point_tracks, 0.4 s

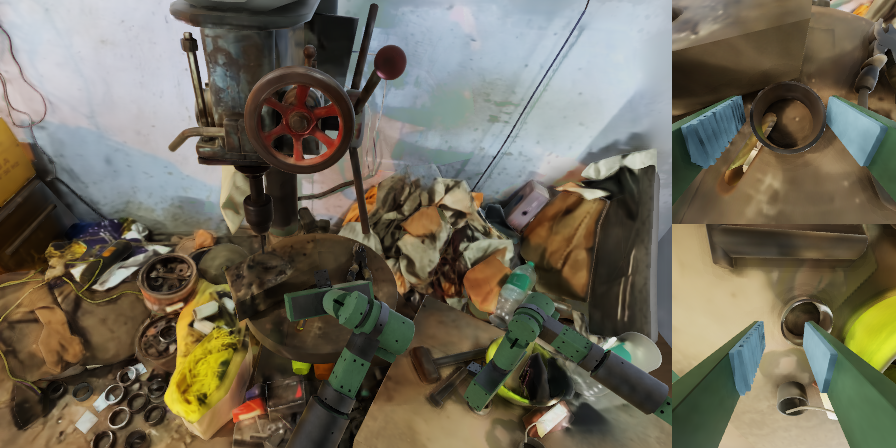R 344 417 866, -4 78 63, 76 -39 53, 35. L -40 153 783, -23 11 97, 96 -13 24, 73. Camera 918, 4 -77 -63
0: (496.2, 372.9, 0.791)
1: (473.7, 406.5, 0.852)
2: (486.3, 391.7, 0.880)
10: (329.1, 299.7, 0.667)
11: (338.2, 291.0, 0.795)
12: (296.1, 298.8, 0.772)

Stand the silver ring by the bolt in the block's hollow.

0: (490.1, 381.1, 0.815)
1: (468.7, 412.8, 0.877)
2: (480.7, 398.9, 0.905)
10: (332.5, 290.4, 0.628)
11: (342.0, 282.2, 0.755)
12: (298.0, 290.1, 0.734)
